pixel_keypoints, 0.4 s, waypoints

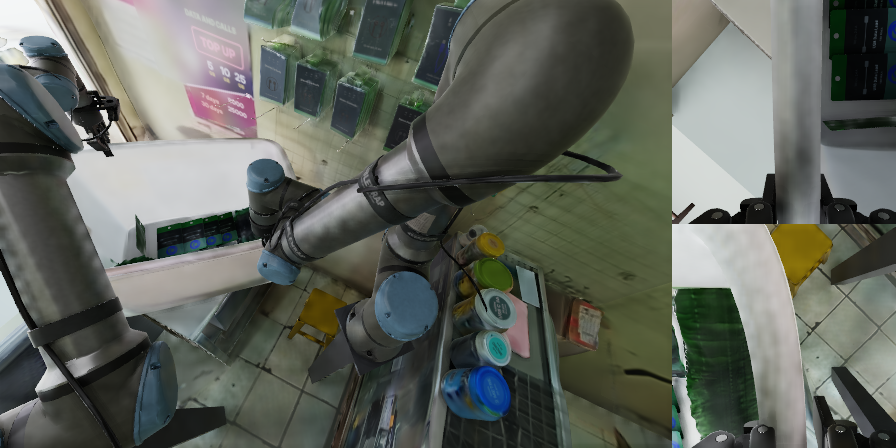R -206 74 746, -18 58 80, 35 80 -50, 25. L -775 -251 841, -18 58 79, 36 79 -50, 26. Camera 663, 19 -58 -80

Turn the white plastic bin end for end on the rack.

R429508489430536482432545498 L257342507277392513279386499
